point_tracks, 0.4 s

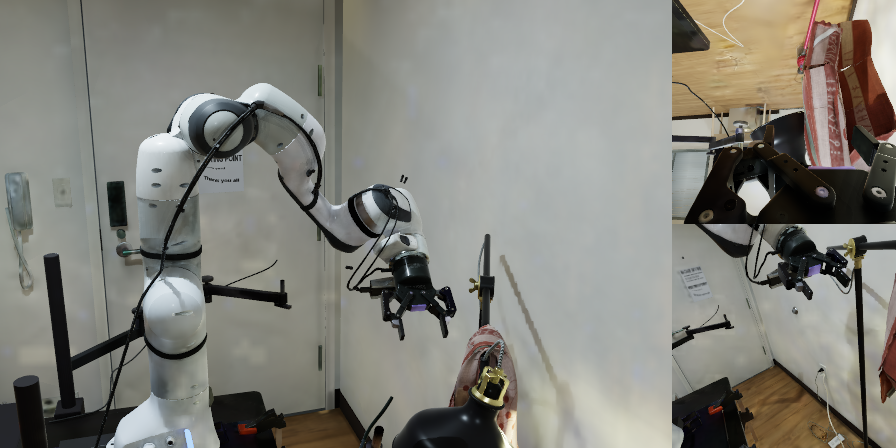R 171 219 1285, 11 80 -58, 99 -5 13, 82. Camera 850, 0 -96 -26
0: (412.8, 283.8, 1.355)
1: (398.4, 338.5, 1.278)
2: (449.4, 334.8, 1.291)

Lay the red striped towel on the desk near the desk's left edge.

0: (426.1, 315.7, 1.374)
1: (415.6, 365.1, 1.279)
2: (465.9, 361.2, 1.294)
